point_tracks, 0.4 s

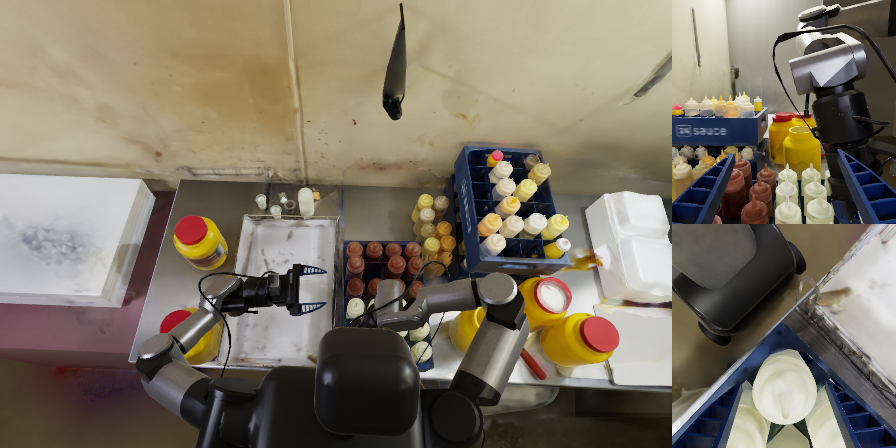R 73 388 1146, -24 64 73, -70 -63 32, 70. L -39 181 1046, 98 -9 -19, -1 88 -47, 86. Camera 1359, 2 -47 -88
0: (371.8, 332.6, 1.059)
1: (370.3, 360.2, 1.131)
2: (349.3, 338.5, 1.161)
10: (282.1, 290.6, 1.069)
11: (321.9, 306.6, 1.021)
12: (322.8, 270.4, 1.071)

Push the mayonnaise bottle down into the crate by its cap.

0: (381.0, 324.4, 0.981)
1: (378.9, 354.5, 1.054)
2: (355.6, 331.2, 1.083)
10: (282.2, 290.6, 1.069)
11: (322.0, 306.6, 1.021)
12: (322.9, 270.4, 1.071)
